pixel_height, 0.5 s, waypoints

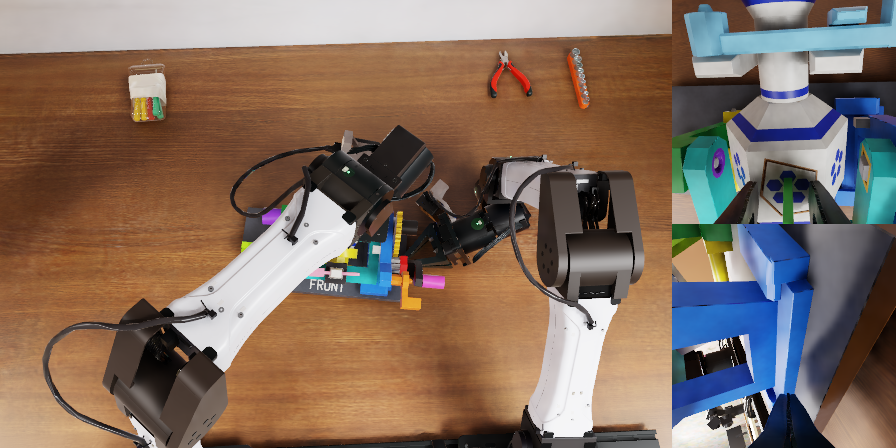R 124 875 278, -88 36 -30, 38 93 2, 0. L 15 739 302, -9 94 34, 99 13 -10, 26. Camera 906, 1 93 36, 100 -1 0

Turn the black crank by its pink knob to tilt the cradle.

R408261031500500501500 L346209203505501499501
